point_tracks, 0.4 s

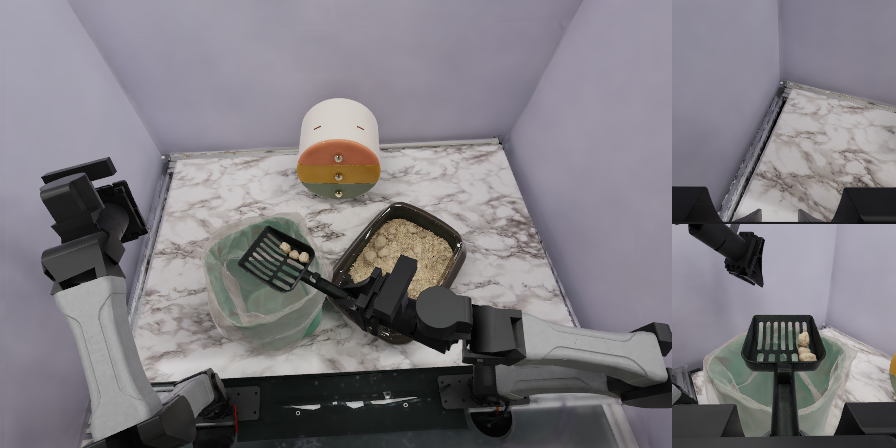R 12 131 653, -86 -31 42, 49 -74 46, 20. L -397 -3 713, -31 -37 88, 93 -31 20, 30. Camera 925, -1 -54 -84
0: (405.9, 326.5, 0.603)
1: (337.1, 307.5, 0.644)
2: (348.0, 288.7, 0.662)
10: (118.1, 248.9, 0.608)
11: (144.6, 218.4, 0.718)
12: (117.6, 226.4, 0.708)

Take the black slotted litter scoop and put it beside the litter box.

0: (405.8, 326.6, 0.603)
1: (339.8, 302.8, 0.648)
2: (345.2, 293.4, 0.657)
10: (118.4, 247.4, 0.610)
11: (145.1, 216.1, 0.720)
12: (118.5, 223.9, 0.711)
